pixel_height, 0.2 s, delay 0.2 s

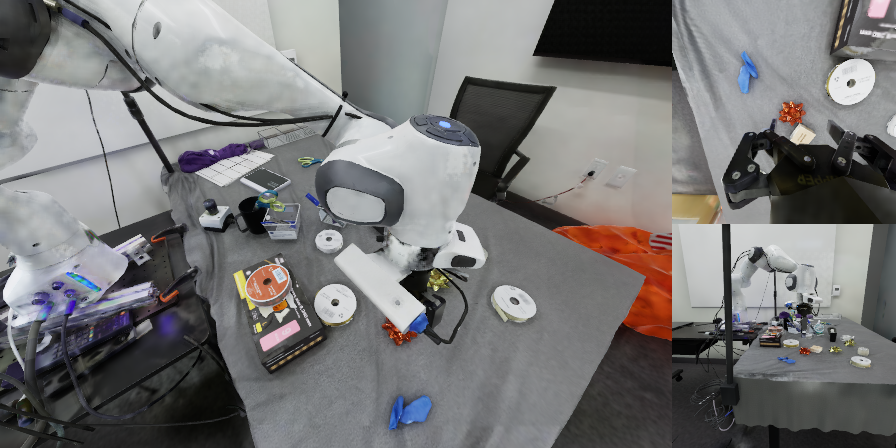R 94 436 230, -2 100 -2, -58 0 82, 88. Camera 536, -4 67 74, 100 6 0

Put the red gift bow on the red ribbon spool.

R401306102502500497500
